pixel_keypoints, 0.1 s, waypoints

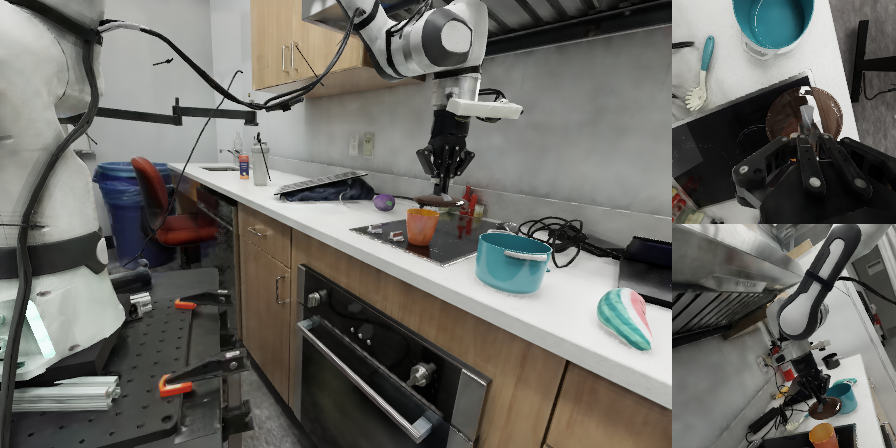R 229 -75 654, -5 96 27, -96 3 -29, 12. Camera 233, 5 -96 -26

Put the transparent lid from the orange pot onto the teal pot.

R613364503609449499601449503
